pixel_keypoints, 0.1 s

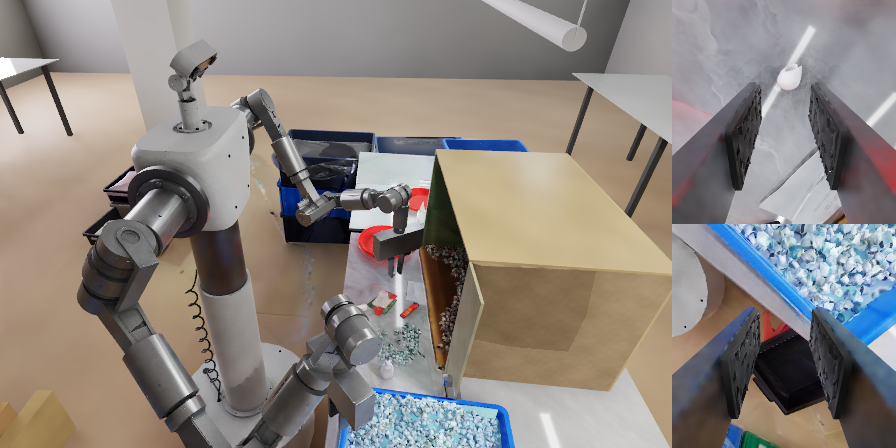R 6 403 853, 1 83 56, 56 46 -69, 27. L 205 165 1420, 1 83 56, 91 -24 34, 27. Base. Camera 967, 0 -83 -56

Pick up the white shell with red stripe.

R503736500498777498508799503 L561530504563568503555573505 B500500500
